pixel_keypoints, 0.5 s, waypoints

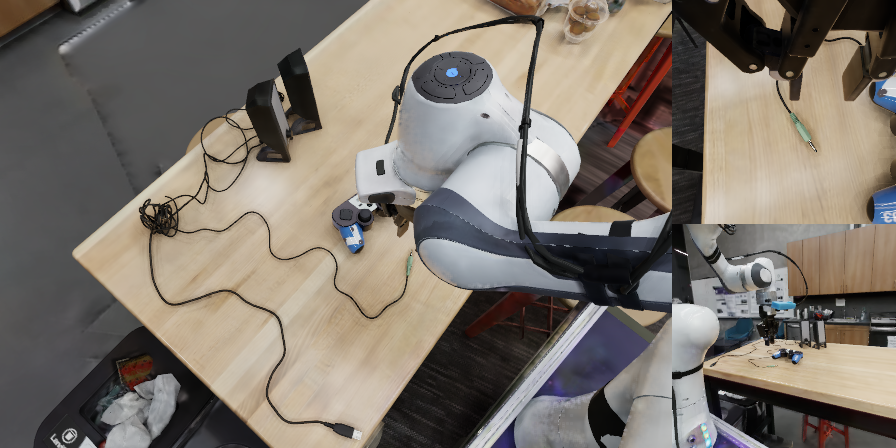R 119 20 700, 5 45 89, -72 -60 34, 31. Camera 745, 1 -45 -89

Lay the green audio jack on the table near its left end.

R598473535601533539566522521
